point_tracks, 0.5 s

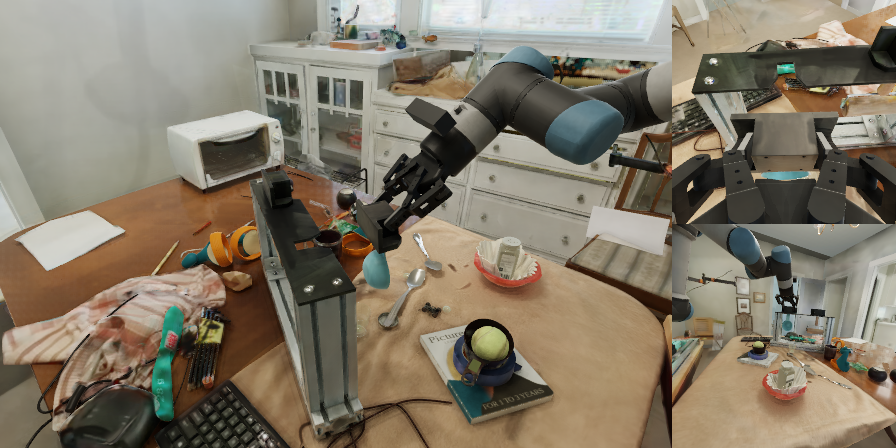R 81 -20 600, -68 71 19, -27 -48 84, 51. Camera 594, -3 -86 -52
0: (441.9, 155.7, 0.577)
1: (395.9, 222.3, 0.570)
2: (378.8, 202.2, 0.629)

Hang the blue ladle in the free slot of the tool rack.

0: (440.5, 151.8, 0.572)
1: (388.3, 212.0, 0.574)
2: (379.6, 203.3, 0.599)
